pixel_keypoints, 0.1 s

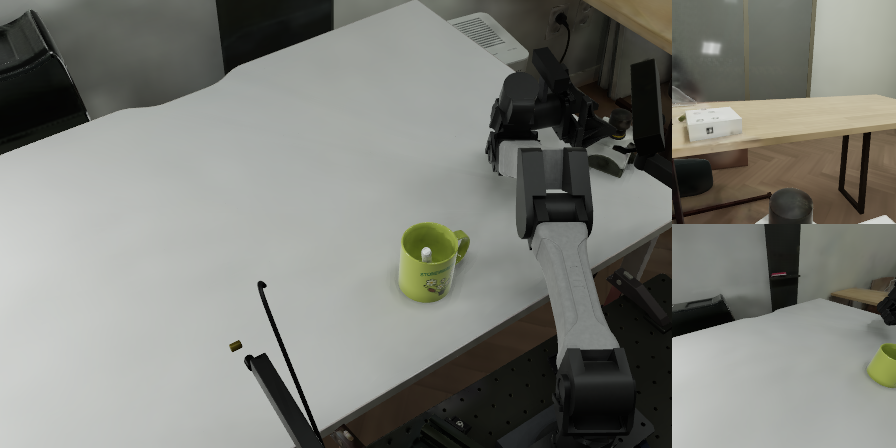R 464 -183 1407, 98 -20 9, 21 69 -70, 68. Camera 994, 0 -68 -73

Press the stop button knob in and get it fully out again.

R690363487745325489766367491
